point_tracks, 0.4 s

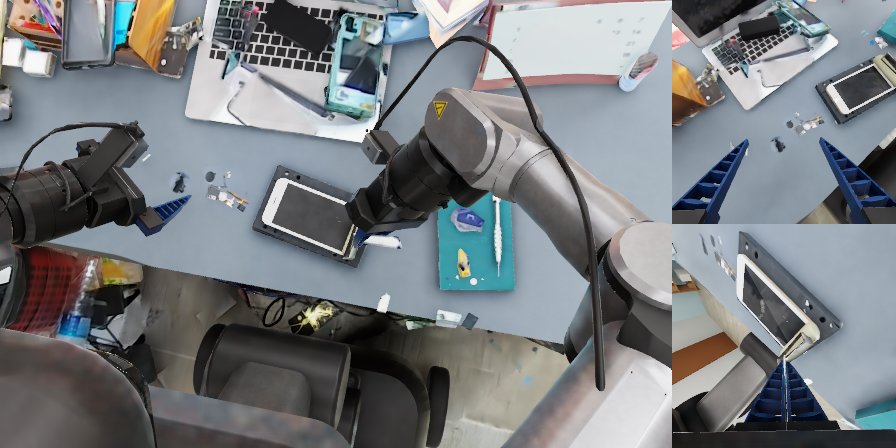R 36 27 809, -45 47 76, 84 -7 54, 2. L -258 -73 819, 53 -30 79, 66 73 -17, 100. Camera 863, -13 -12 -98
0: (405.5, 201.0, 0.718)
1: (354.3, 242.9, 0.803)
2: (366.4, 241.6, 0.815)
10: (89.7, 196.1, 0.724)
11: (186.7, 204.2, 0.809)
12: (137.0, 146.3, 0.829)

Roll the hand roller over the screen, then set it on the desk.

0: (395.6, 198.0, 0.724)
1: (346.1, 239.4, 0.810)
2: (357.2, 238.2, 0.821)
10: (89.7, 195.9, 0.724)
11: (186.8, 204.3, 0.809)
12: (136.8, 145.8, 0.829)
